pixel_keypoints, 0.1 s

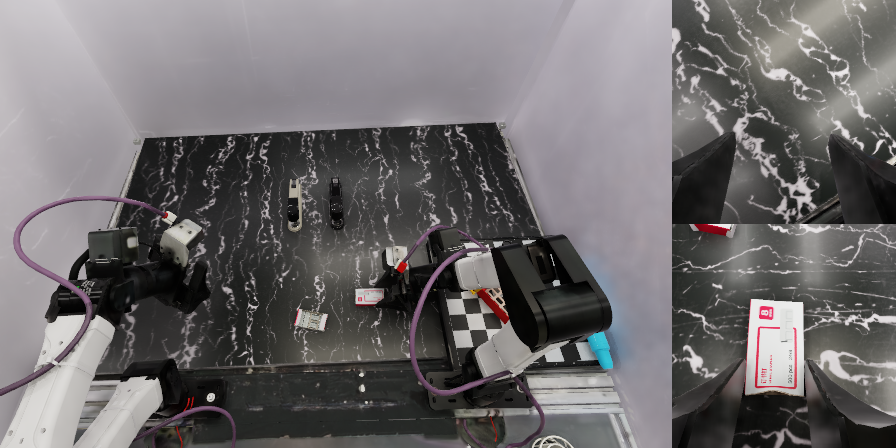R 97 160 863, -91 24 34, -1 -83 56, 40. L -285 117 760, 39 -7 92, 84 44 -32, 66. Camera 835, -2 -55 -84

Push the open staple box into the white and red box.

R594590500543621502541589498 L322606522391614498366568513
